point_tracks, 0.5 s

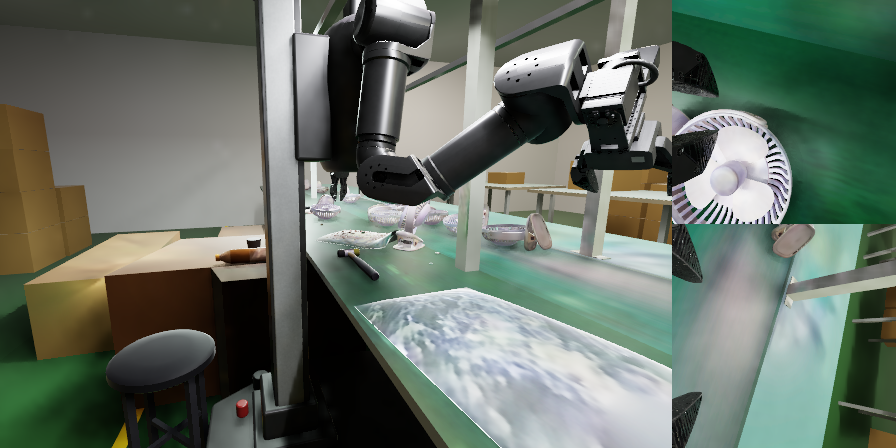R 526 -52 581, 65 48 60, 62 13 -77, 92. L 11 -127 1666, -5 96 28, -85 11 -52, 29. Camera 264, -1 -98 -18
0: (623.1, 153.8, 0.509)
1: (592.6, 192.8, 0.624)
2: (676.3, 196.6, 0.537)
10: (339.3, 175.7, 1.632)
11: (334.1, 199.5, 1.653)
12: (342.2, 198.8, 1.678)

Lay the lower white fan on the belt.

10: (339.3, 180.2, 1.637)
11: (333.6, 203.8, 1.658)
12: (341.9, 203.1, 1.685)
